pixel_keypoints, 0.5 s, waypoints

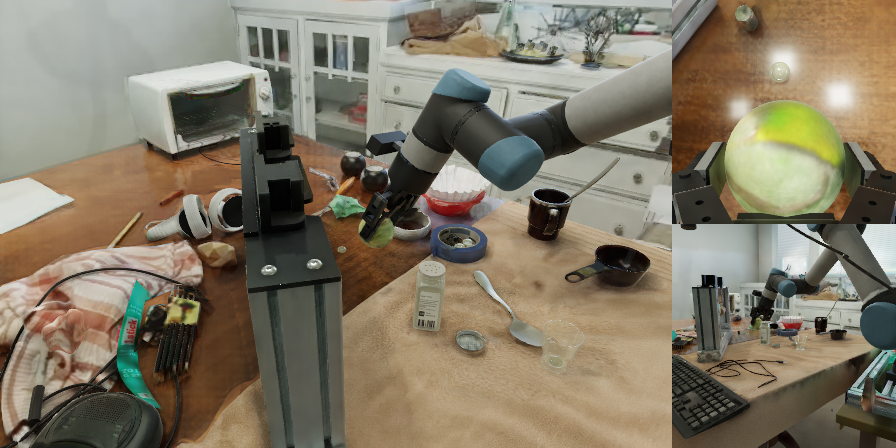R 77 8 832, -39 73 56, 63 -23 74, 62. Camera 498, -2 -86 -51

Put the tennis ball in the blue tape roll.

R658415518615496536625488499
